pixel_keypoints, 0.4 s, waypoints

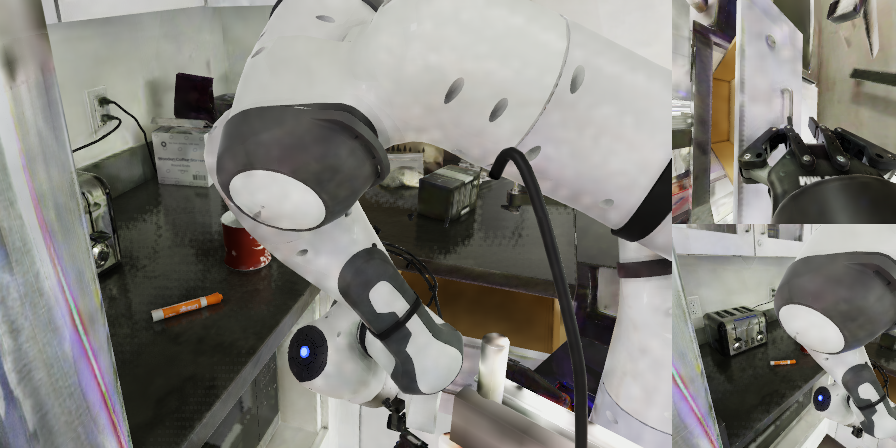R 153 289 951, 56 37 74, -24 93 -29, 34. Camera 539, 0 -91 -42

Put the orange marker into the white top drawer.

R531700450569701457564746456
